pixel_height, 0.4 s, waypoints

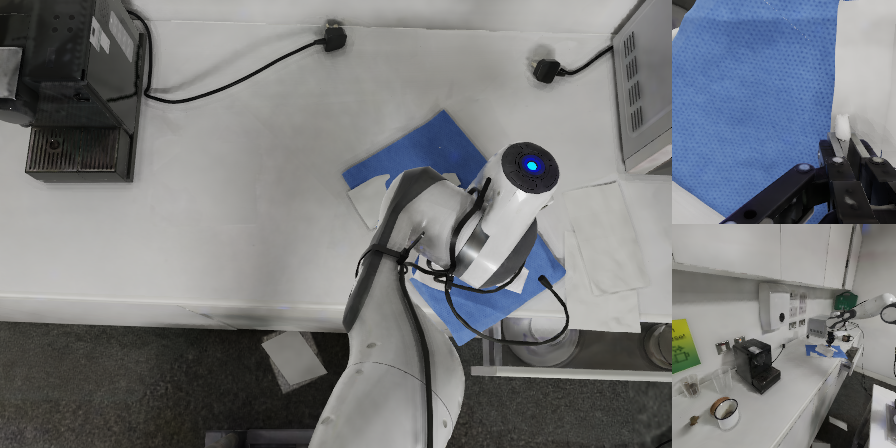R 219 943 219, -2 100 -2, -95 -1 31, 9. Camera 1011, 0 97 25, 100 0 0

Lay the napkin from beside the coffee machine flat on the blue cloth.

R486250036502502499491
